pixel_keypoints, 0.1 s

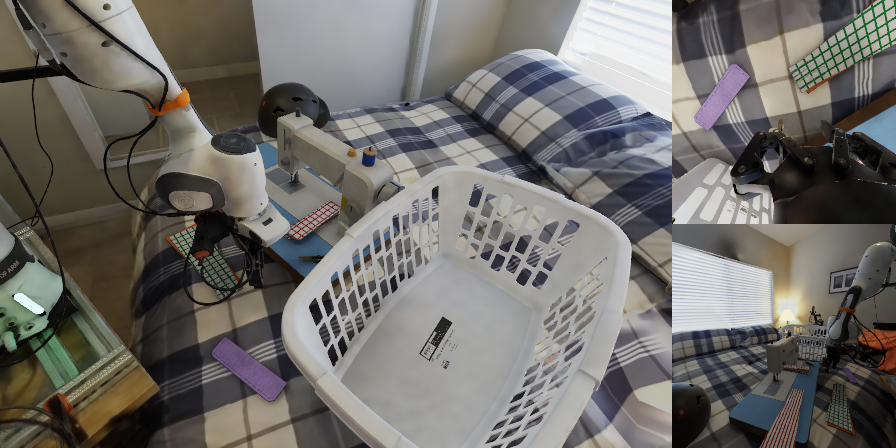R -176 112 813, -3 71 70, -12 -70 70, 66. Camera 732, 2 -71 -70

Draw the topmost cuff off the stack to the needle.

R433497531441571532432534520
